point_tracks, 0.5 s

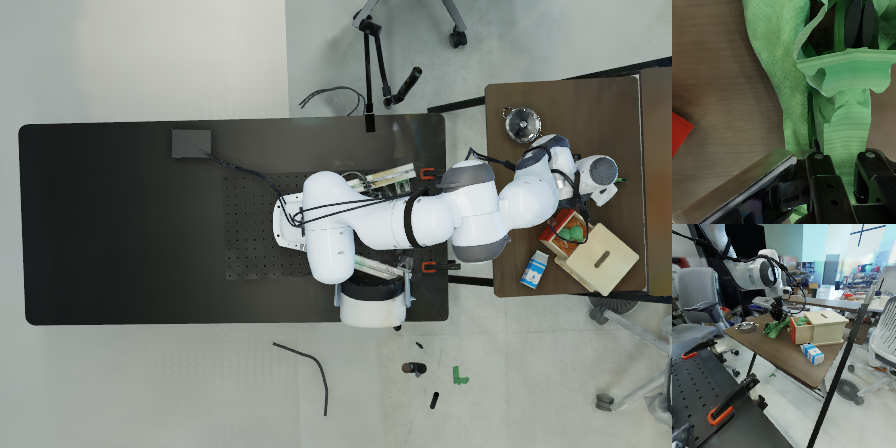R 674 -131 1964, 9 -1 100, 2 -100 -1, 12. Camera 1991, 0 3 -100
0: (579.2, 176.6, 1.845)
1: (568.0, 184.4, 1.964)
2: (568.2, 173.5, 1.964)

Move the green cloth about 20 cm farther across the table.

0: (580.1, 176.6, 1.847)
1: (568.3, 181.1, 1.967)
2: (568.4, 174.2, 1.966)
